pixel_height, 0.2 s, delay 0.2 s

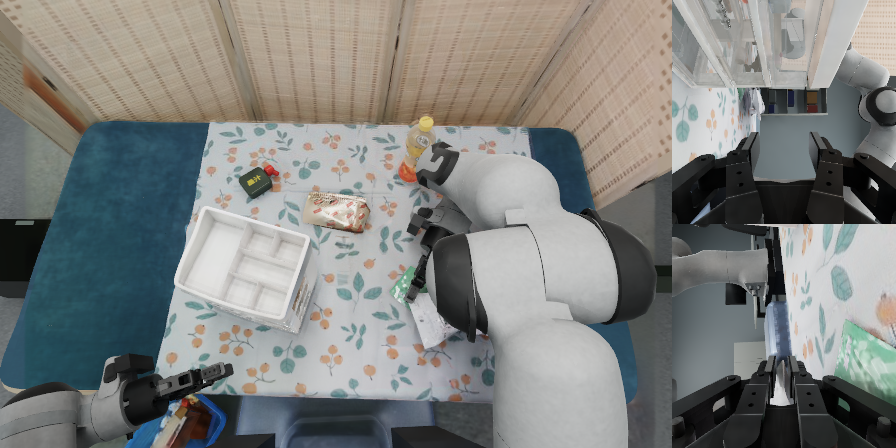R 159 806 181, -50 19 -84, 10 98 16, 12. L -219 719 21, 94 0 34, 0 -100 0, 44. Camera 869, -1 92 40, 100 1 0

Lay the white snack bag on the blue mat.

R413290083488503507496 L220371150500500500501
